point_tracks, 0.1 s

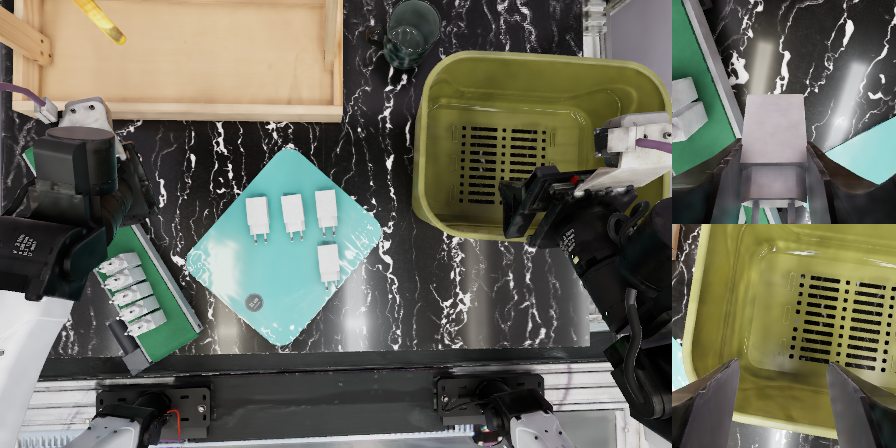R 236 -48 469, -10 -77 63, 99 -10 4, 57. L -301 -45 579, -26 -42 87, 95 -25 16, 36. Camera 741, 4 -1 -100
0: (582.8, 267.6, 0.393)
1: (501.3, 186.9, 0.468)
2: (563.4, 180.7, 0.471)
10: (114.0, 229.1, 0.475)
11: (152.5, 189.4, 0.584)
12: (113.3, 198.4, 0.575)

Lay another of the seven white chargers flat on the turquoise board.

0: (582.9, 267.5, 0.393)
1: (501.8, 186.7, 0.468)
2: (563.1, 180.7, 0.471)
10: (146.9, 241.4, 0.481)
11: (166.6, 183.5, 0.572)
12: (135.1, 191.7, 0.565)
